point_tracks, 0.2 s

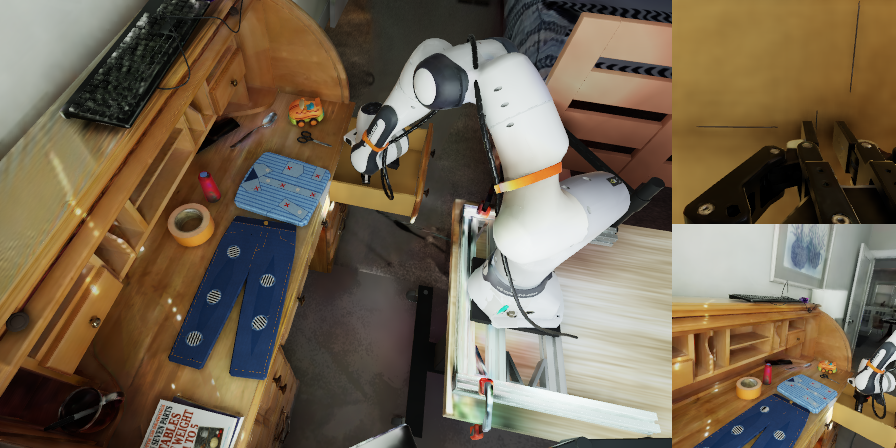R 104 -148 1412, 0 54 84, -5 84 -54, 21. Camera 1109, 0 -53 -85
0: (367.1, 160.4, 1.311)
1: (364.8, 178.6, 1.423)
2: (364.8, 187.4, 1.401)

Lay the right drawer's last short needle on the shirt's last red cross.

0: (366.7, 161.4, 1.319)
1: (364.6, 179.2, 1.431)
2: (364.6, 188.1, 1.409)
